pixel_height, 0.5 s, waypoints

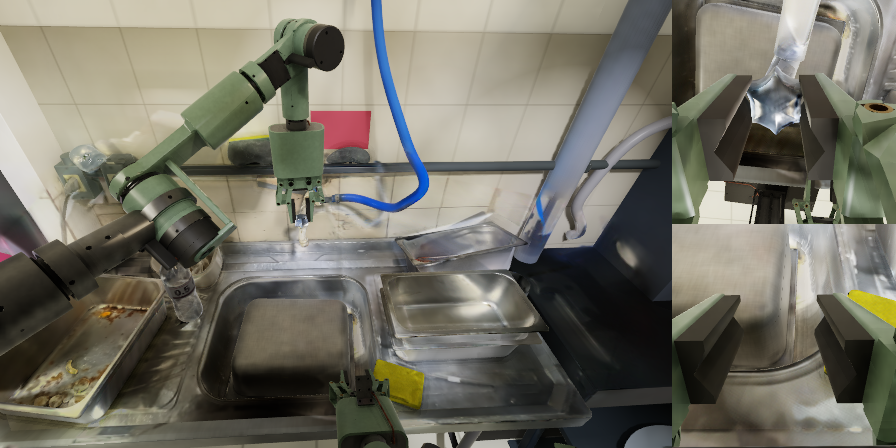R 53 631 333, -5 58 82, 100 0 6, 36. L -69 397 568, -1 100 2, 98 0 18, 23. Base. Camera 836, 1 60 80, 100 -2 0

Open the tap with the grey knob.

R357378205500500500501 L300215438500385499494
